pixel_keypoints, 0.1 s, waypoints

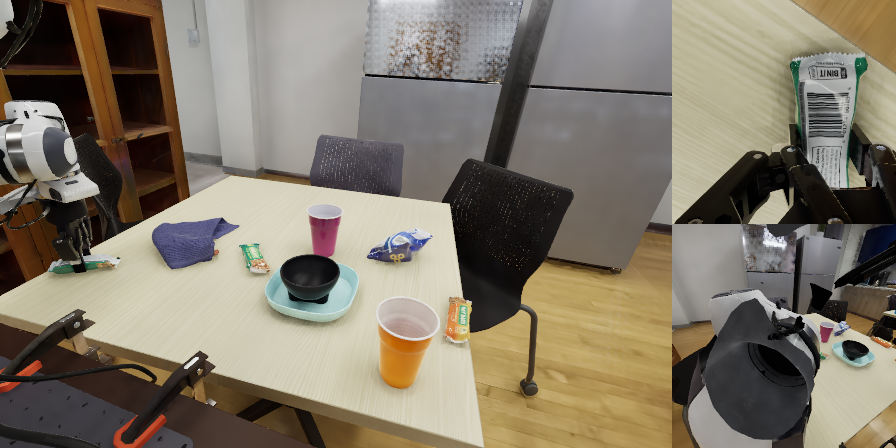R -575 89 746, -4 91 41, -31 -40 86, 39. Camera 440, 4 -90 -43

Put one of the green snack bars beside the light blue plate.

R232486500248561524251554480
